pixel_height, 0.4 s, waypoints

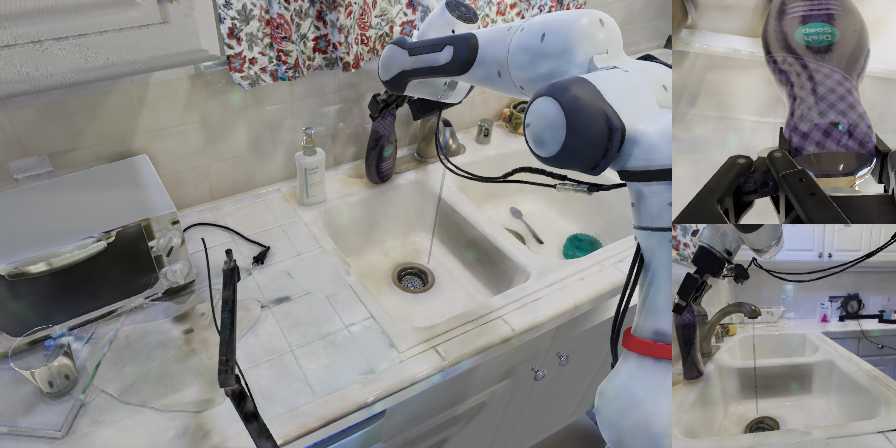R 113 565 1086, -33 83 45, -80 0 -60, 54. Camera 957, 0 64 77, 100 0 0

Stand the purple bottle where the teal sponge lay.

R386105419502500501459
